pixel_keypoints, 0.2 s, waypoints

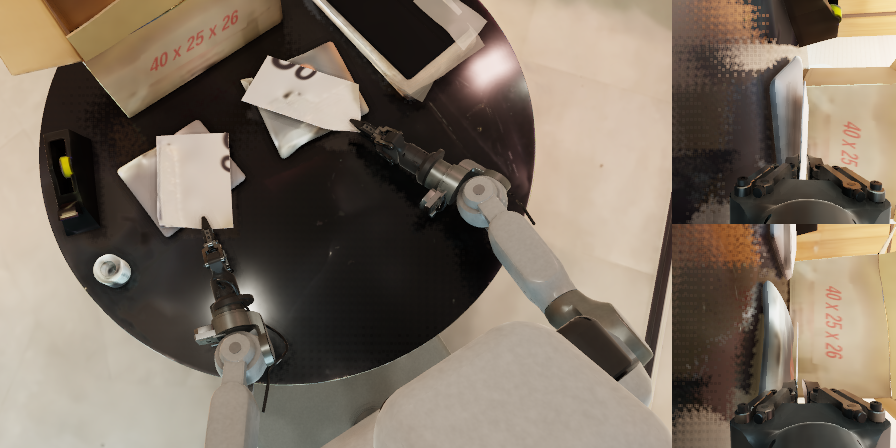R 36 -205 1350, -80 -53 28, -12 -32 -94, 10. L -259 -4 1315, -34 -86 37, -5 -38 -92, 10. Camera 1321, 0 -24 -97

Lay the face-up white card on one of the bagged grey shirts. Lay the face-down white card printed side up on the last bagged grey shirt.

R564395501518363513515347504 L385575499367491502374506511
